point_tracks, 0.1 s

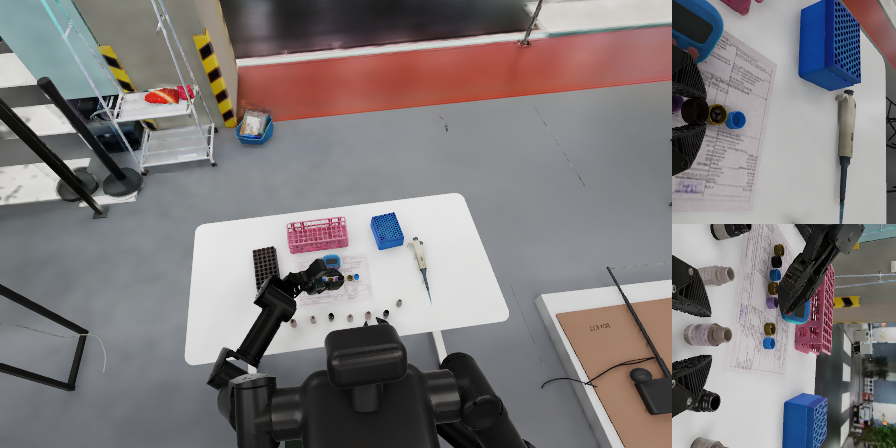R 129 349 1340, -28 -59 76, 95 -27 14, 35. L 17 208 1437, 72 1 70, 40 81 -42, 21. Camera 1366, -3 -54 -84
0: (384.8, 349.8, 1.249)
1: (364.8, 323.9, 1.336)
2: (379.2, 319.2, 1.344)
10: (316.9, 281.1, 1.353)
11: (342.5, 282.8, 1.428)
12: (338.2, 273.4, 1.445)

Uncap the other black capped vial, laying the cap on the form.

0: (386.5, 349.3, 1.235)
1: (366.3, 323.2, 1.323)
2: (380.8, 318.5, 1.331)
10: (318.1, 279.5, 1.363)
11: (342.6, 281.0, 1.441)
12: (339.5, 275.0, 1.455)
